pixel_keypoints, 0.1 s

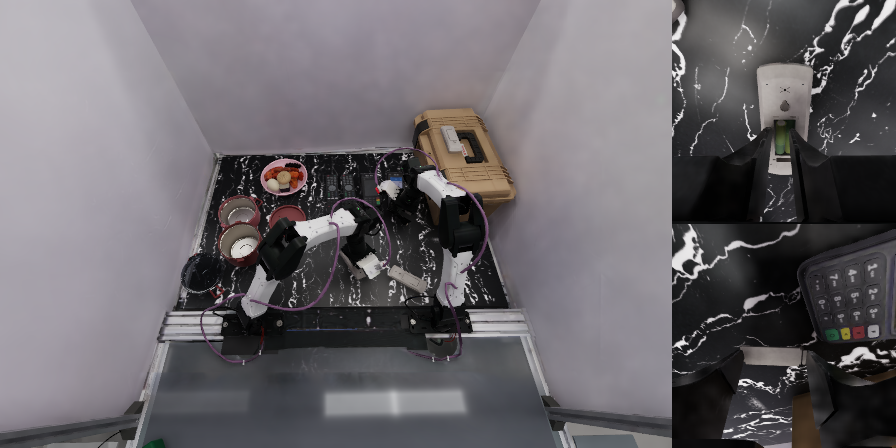R 271 -34 1083, -19 42 89, 39 -79 46, 61. L 72 129 983, 20 75 63, -86 44 -25, 18. Camera 952, 0 -50 -86

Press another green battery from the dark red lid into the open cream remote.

R583464500566497503572477498 L515514474518553481525547477
